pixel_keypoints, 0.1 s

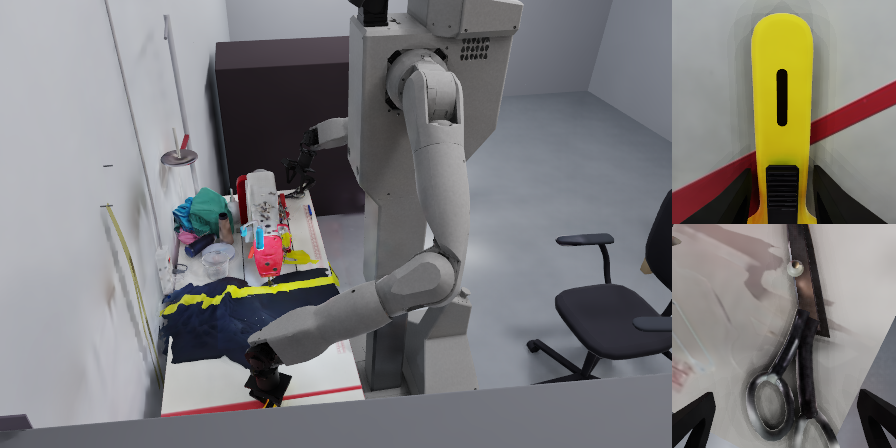R -171 -164 2217, -37 89 27, -61 -45 65, 89. L -167 462 1370, 3 78 63, 94 19 -28, 38. Base. Camera 1170, 0 -83 -56

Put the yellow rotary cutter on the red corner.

R470404501467451501453436501 L431723500443766502431761498
